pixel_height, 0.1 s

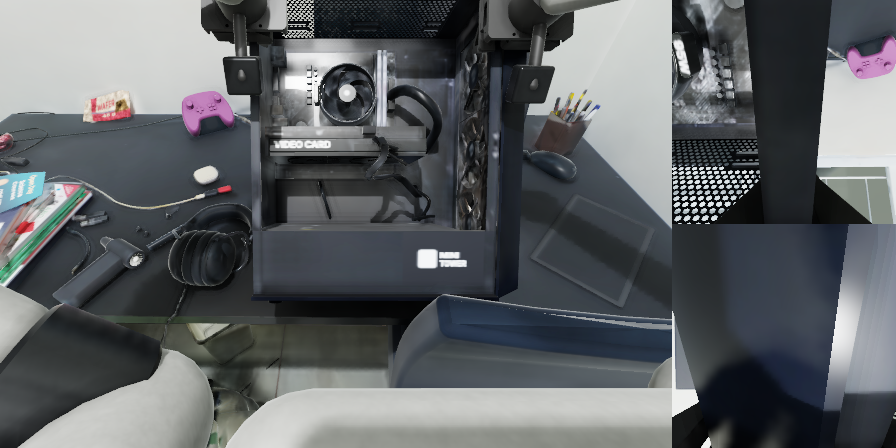R 233 166 527, 0 67 74, -100 0 0, 51. L -111 158 532, 0 68 74, -100 -1 1, 11. Base. Camera 534, 0 72 70, 100 0 0

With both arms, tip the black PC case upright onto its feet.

R501024395510500500457 L257013408511499501489 B500500500
